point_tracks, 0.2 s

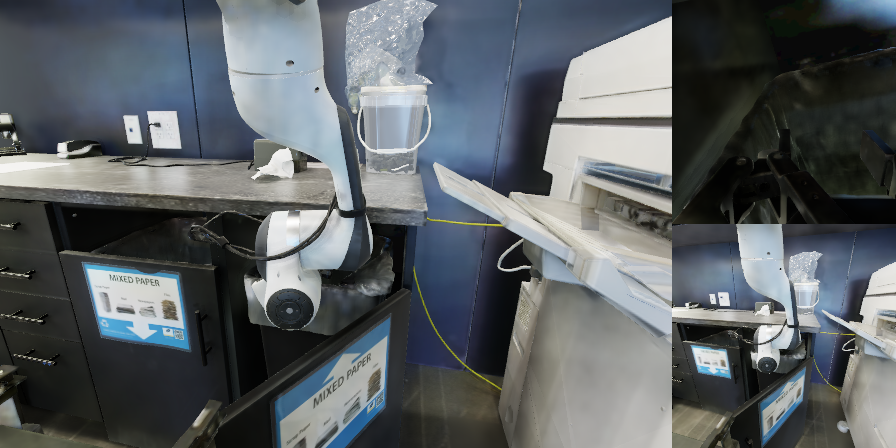R -77 77 814, -3 -15 99, 95 29 7, 55. Camera 161, 0 -95 -30
0: (300.9, 269.1, 0.696)
1: (289.8, 251.1, 0.812)
2: (319.3, 259.7, 0.817)

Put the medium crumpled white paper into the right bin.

0: (299.9, 268.7, 0.688)
1: (288.5, 250.7, 0.804)
2: (318.0, 259.2, 0.810)
